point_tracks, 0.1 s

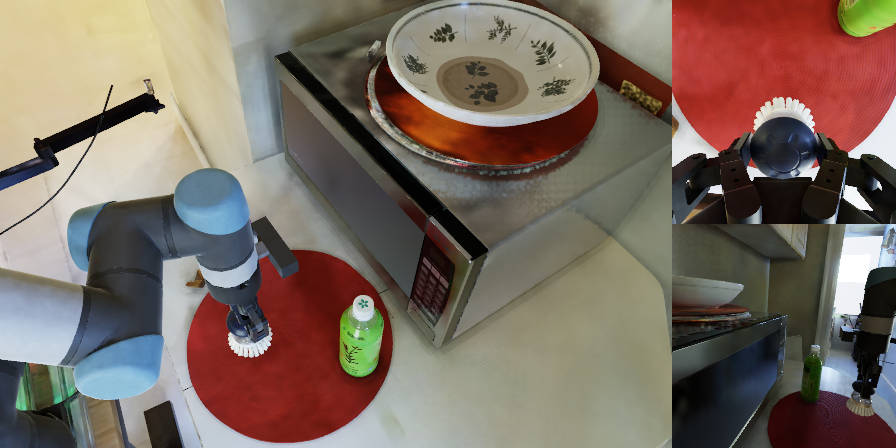R -141 148 782, -1 62 79, 55 66 -51, 56. Camera 850, 0 -61 -79
0: (234.0, 277.7, 0.687)
1: (235.1, 300.7, 0.801)
2: (257.2, 337.5, 0.762)

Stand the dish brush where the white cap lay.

0: (260.9, 320.1, 0.649)
1: (263.7, 348.6, 0.752)
2: (276.4, 367.2, 0.735)
